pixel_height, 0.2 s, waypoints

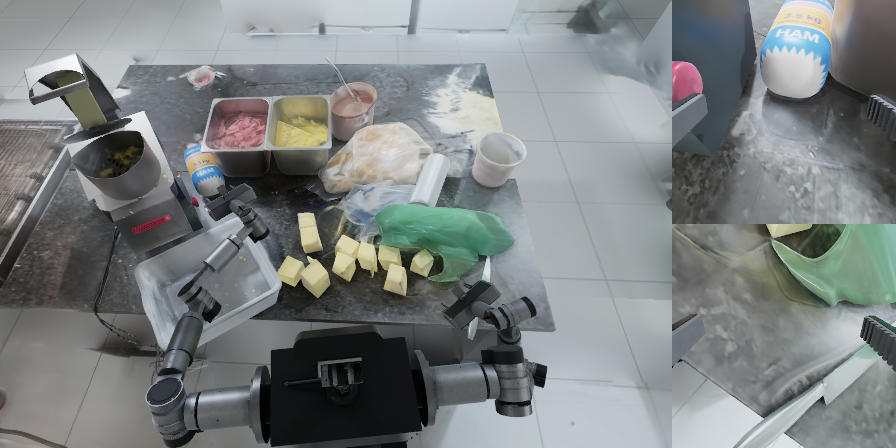R 358 1197 500, -6 83 56, 77 -31 55, 92. L -464 1118 882, -53 51 68, 79 1 62, 92. Camera 1313, -2 83 55, 100 3 0

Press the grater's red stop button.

R455296117 L219193193500500500500
